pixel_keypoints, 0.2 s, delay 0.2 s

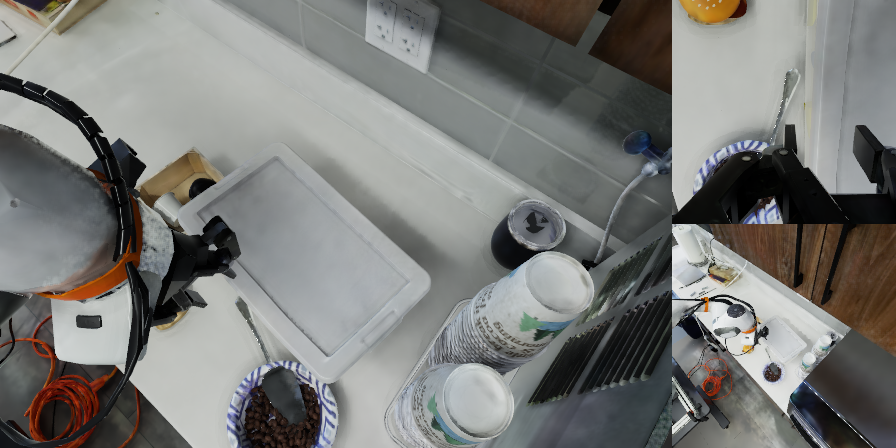R -147 72 534, 15 28 95, 71 -70 9, 45. Camera 707, 0 -46 -89

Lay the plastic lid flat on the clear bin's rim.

done
